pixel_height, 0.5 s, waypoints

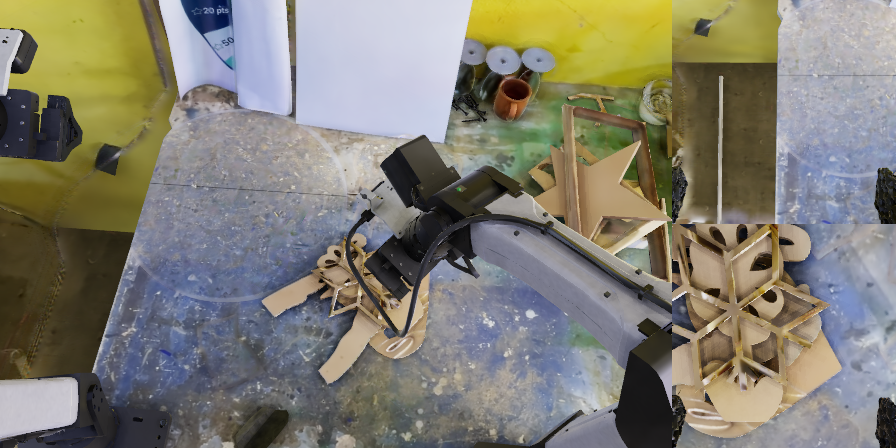R 98 716 334, -16 96 21, 70 -4 71, 94. L -344 503 391, 6 86 50, 99 -1 -10, 94. Camera 834, 0 88 48, 100 0 0

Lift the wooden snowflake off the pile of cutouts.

R398278084492493492500
